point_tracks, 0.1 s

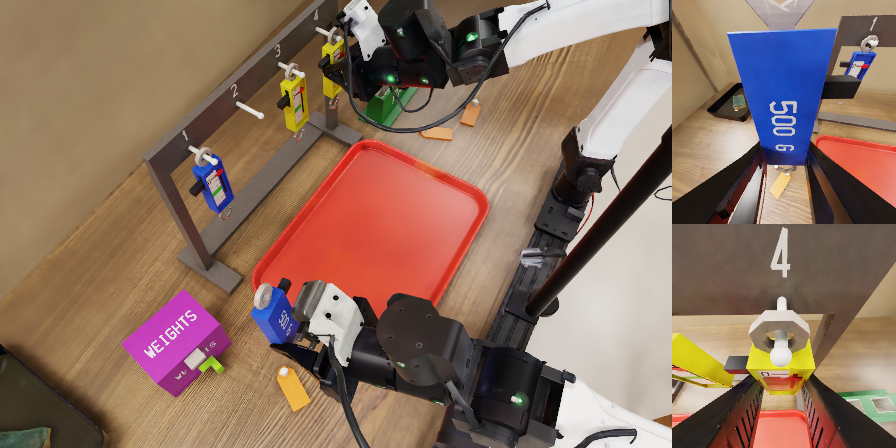R -1 -259 803, -74 -21 64, 57 -70 43, 36. L -54 125 564, -88 -12 47, 36 -80 48, 36. Camera 794, 0 -51 -86
0: (395.1, 66.6, 0.727)
1: (325.4, 75.7, 0.791)
2: (344.9, 56.4, 0.815)
10: (384.8, 358.3, 0.508)
11: (298.7, 311.1, 0.578)
12: (278.6, 355.4, 0.551)

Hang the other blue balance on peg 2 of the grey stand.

0: (392.9, 65.2, 0.729)
1: (325.4, 72.4, 0.795)
2: (341.1, 56.8, 0.815)
10: (384.7, 358.3, 0.508)
11: (296.6, 315.3, 0.575)
12: (280.6, 350.8, 0.554)
